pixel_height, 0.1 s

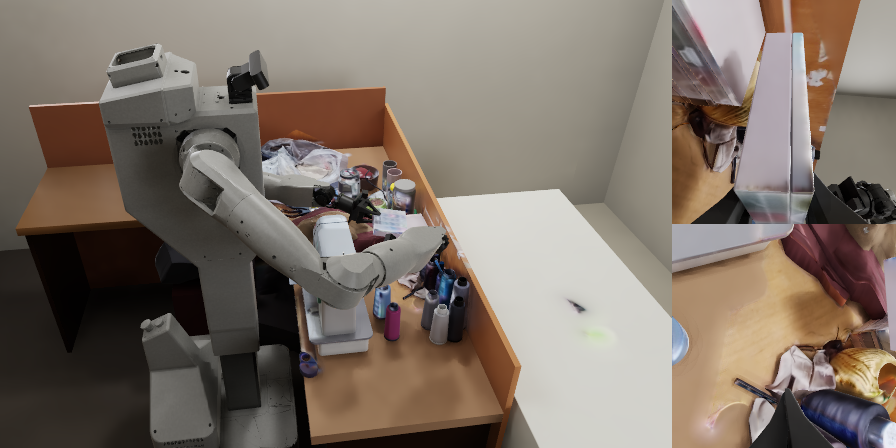R 213 1161 1492, -32 77 55, 29 -48 83, 0. L 146 1188 1780, 89 19 -41, 18 -98 -7, 29. Camera 1334, 0 56 83, 100 0 0

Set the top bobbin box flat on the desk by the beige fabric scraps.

R403261173500500500500 L374224138499497509489
